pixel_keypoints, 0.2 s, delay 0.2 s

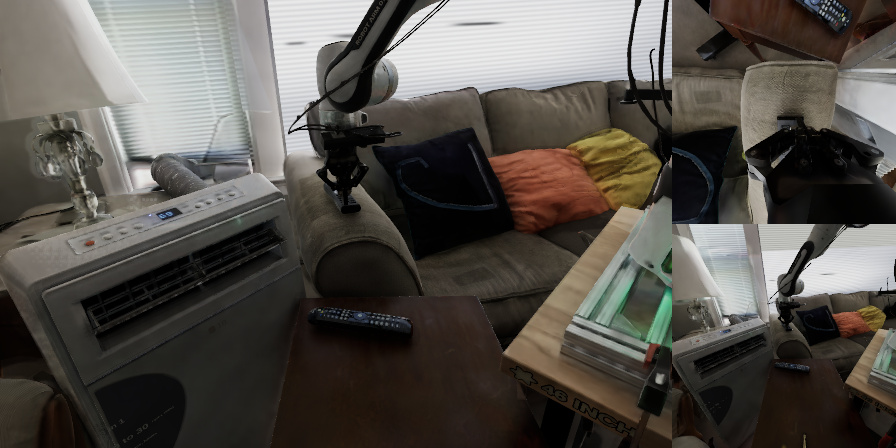R 21 -60 923, 7 92 38, -97 16 -20, 0. Camera 524, -6 -90 -44

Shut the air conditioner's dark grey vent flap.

R508366394510445410502447406
